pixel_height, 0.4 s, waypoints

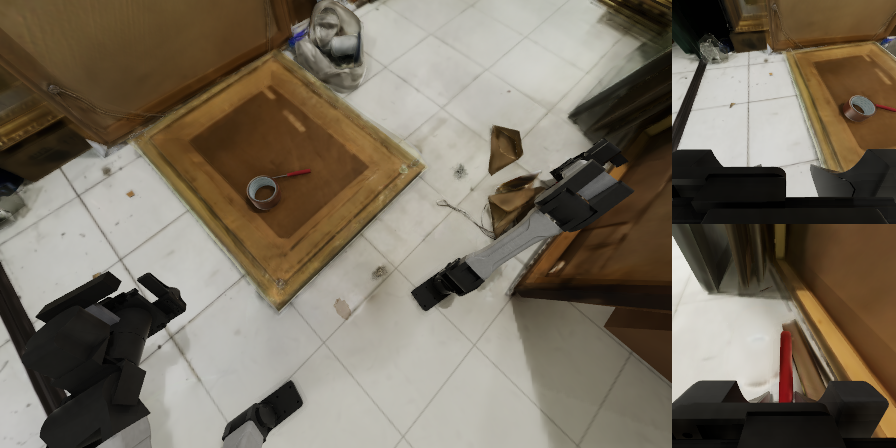R 815 767 436, 71 62 34, 44 -1 -90, 37. L -369 544 14, -42 66 63, 83 1 55, 74. Camera 780, 1 94 33, 100 -1 0

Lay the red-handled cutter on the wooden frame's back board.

R564180015502501497463 L160303236500500500500
